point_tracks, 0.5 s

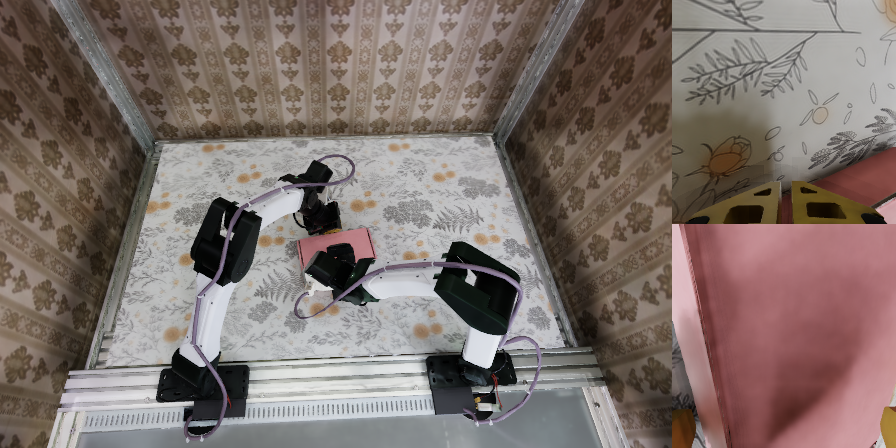R 12 114 981, -9 -12 99, -16 -98 -14, 80. L -3 14 1056, 44 41 80, 89 -34 -31, 0. Camera 935, 1 -52 -86
0: (345.9, 280.1, 0.863)
1: (343.6, 285.9, 0.988)
2: (337.5, 249.2, 0.975)
10: (314.0, 210.2, 0.960)
11: (338.0, 227.9, 1.053)
12: (331.7, 230.3, 1.059)

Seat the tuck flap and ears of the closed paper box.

0: (348.6, 293.2, 0.850)
1: (342.8, 283.8, 0.979)
2: (339.5, 251.2, 0.942)
10: (313.9, 209.8, 0.961)
11: (337.7, 227.9, 1.053)
12: (331.4, 230.2, 1.060)
